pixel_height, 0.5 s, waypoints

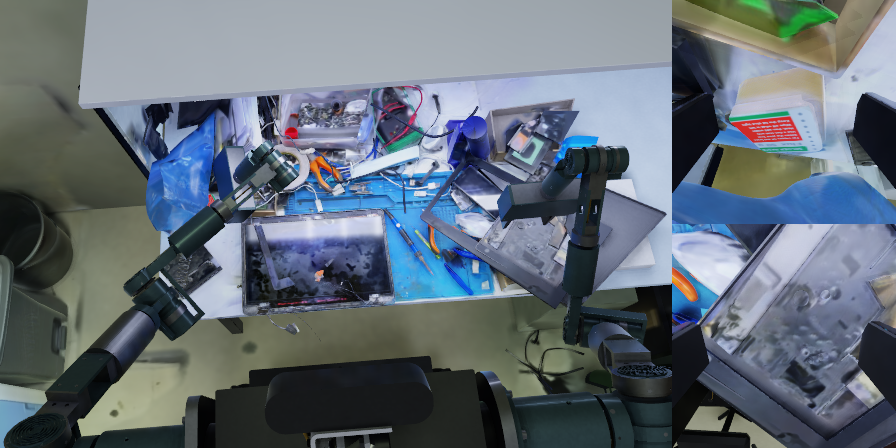R 395 1166 449, 0 100 1, 100 0 10, 80. L -292 1261 529, -49 87 -4, 22 9 -97, 74. Camera 1297, -1 94 35, 100 1 0

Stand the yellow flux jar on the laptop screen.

R524221130500500500500 L215206028500500500498
